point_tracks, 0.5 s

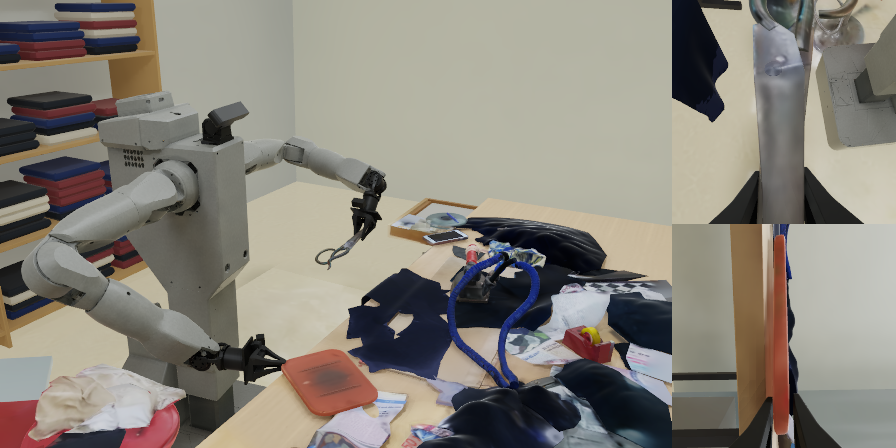R -137 352 1574, 97 6 -22, -2 -94 -33, 13. L 81 43 2178, -30 90 -31, -90 -16 41, 25. Base. Camera 881, 0 -94 -34
0: (236.5, 359.1, 1.601)
1: (281.6, 370.0, 1.580)
2: (281.0, 358.7, 1.569)
10: (369.0, 205.5, 2.215)
11: (353.4, 235.3, 2.188)
12: (365.1, 237.5, 2.169)
base: (0.000, 0.000, 0.000)

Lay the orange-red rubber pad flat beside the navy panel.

0: (237.3, 358.8, 1.601)
1: (282.6, 373.8, 1.584)
2: (281.8, 354.8, 1.566)
10: (369.0, 205.5, 2.215)
11: (356.6, 235.9, 2.183)
12: (361.9, 236.9, 2.174)
